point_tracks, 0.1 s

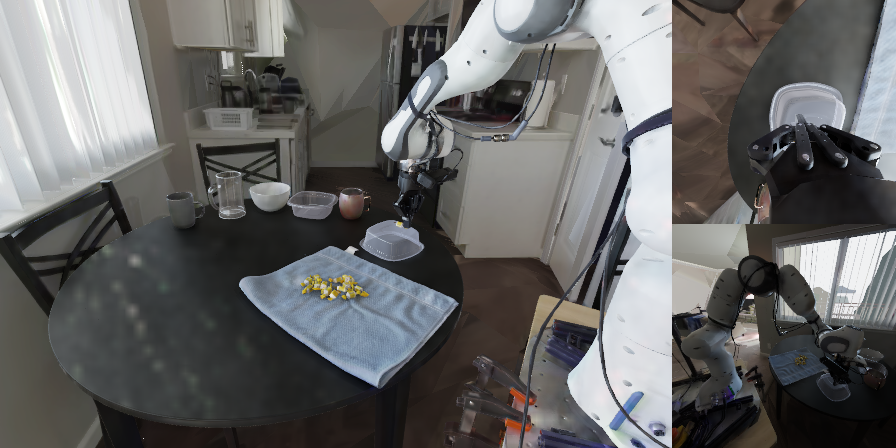R 215 0 1050, -1 92 40, -74 26 -63, 1. Camera 496, 1 -92 -40
0: (410.9, 185.8, 1.003)
1: (409.2, 223.0, 1.057)
2: (405.0, 224.8, 1.044)

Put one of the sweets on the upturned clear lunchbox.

0: (410.7, 185.8, 1.002)
1: (412.0, 221.9, 1.065)
2: (402.0, 226.2, 1.034)
